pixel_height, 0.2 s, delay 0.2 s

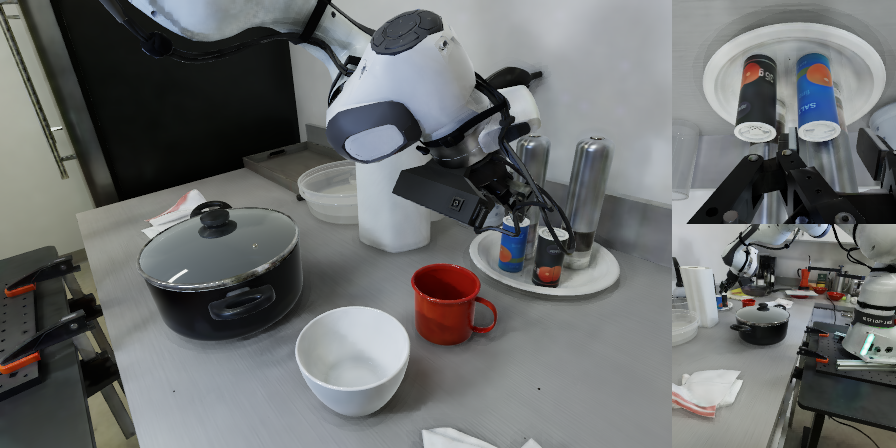R 238 273 551, 50 79 35, -55 -2 84, 49. Camera 396, -4 44 90, 100 9 0

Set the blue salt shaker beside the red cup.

R505207128498497498499
